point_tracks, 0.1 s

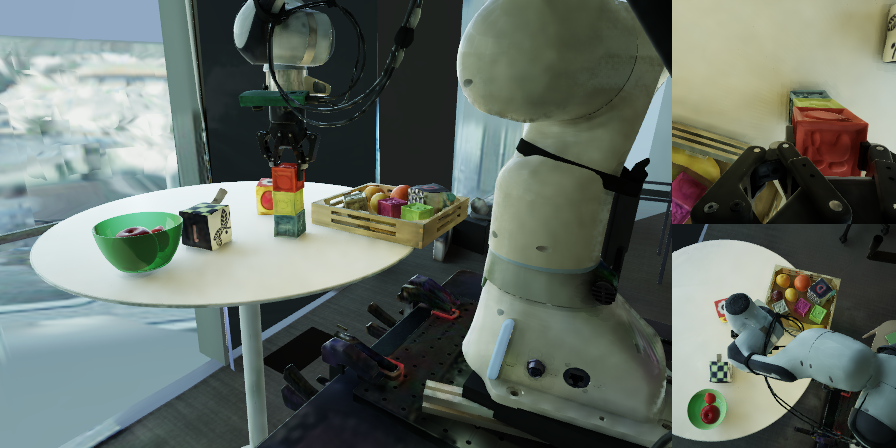R -106 -107 923, -2 96 27, -95 -10 29, 49. Camera 325, 0 -95 -31
0: (287.2, 119.5, 0.891)
1: (302.5, 176.6, 0.913)
2: (273.7, 174.5, 0.933)

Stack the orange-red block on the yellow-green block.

0: (287.2, 119.7, 0.891)
1: (307.9, 177.0, 0.910)
2: (269.3, 174.6, 0.937)
